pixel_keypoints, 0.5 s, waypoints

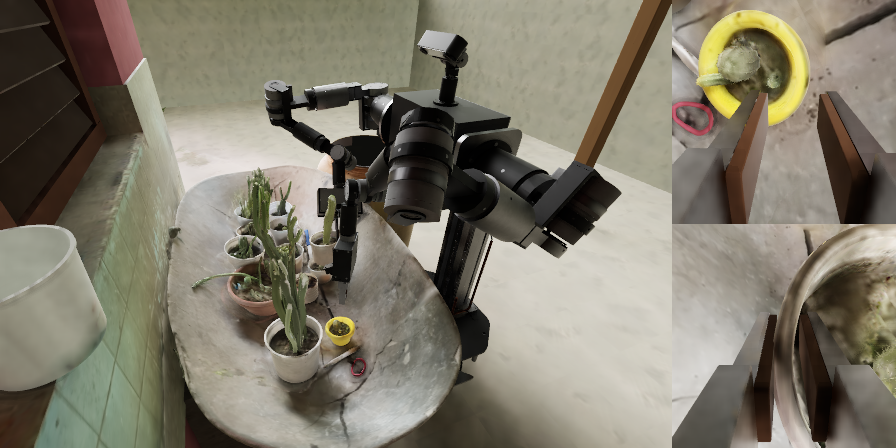R 14 52 1050, 2 98 -18, -99 -1 -17, 9. L 19 196 889, -5 95 30, 17 -29 94, 20. Camera 791, 0 -83 -56

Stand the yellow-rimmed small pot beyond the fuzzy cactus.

R503469500508524499501524501 L510578528508629530505644523
